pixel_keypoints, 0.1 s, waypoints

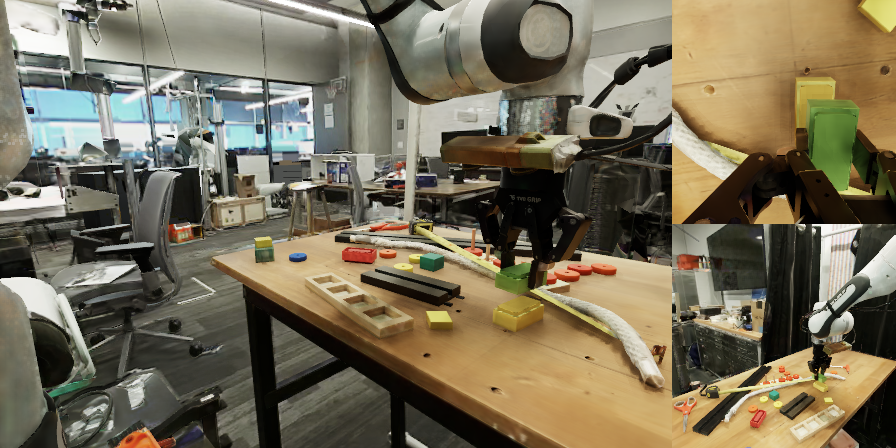R 239 66 478, 1 98 21, -53 -18 83, 32. Camera 227, -3 -98 -20

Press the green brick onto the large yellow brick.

R689441486690585513675578458
